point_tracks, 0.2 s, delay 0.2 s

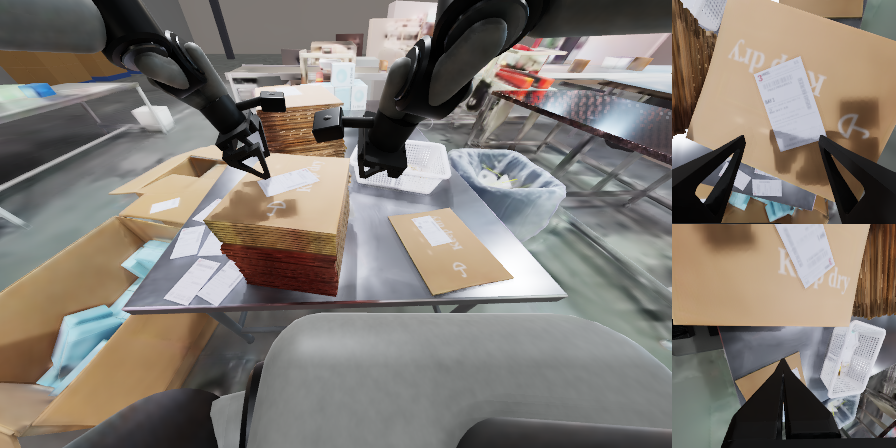R 56 -97 366, -21 37 90, 6 -92 39, 0. L -159 -137 419, 36 54 76, 24 74 -63, 88. Base. Camera 499, 0 -69 -72
0: (395.2, 120.7, 0.258)
1: (364.8, 178.4, 0.362)
2: (364.7, 170.1, 0.370)
10: (219.8, 108.7, 0.328)
11: (264.6, 176.8, 0.385)
12: (264.7, 150.9, 0.454)
base: (0.000, 0.000, 0.000)

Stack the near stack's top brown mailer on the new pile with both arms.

0: (388.8, 124.1, 0.261)
1: (360.5, 180.0, 0.366)
2: (360.5, 171.6, 0.374)
10: (182.0, 105.7, 0.320)
11: (220.7, 180.9, 0.377)
12: (240.3, 150.8, 0.444)
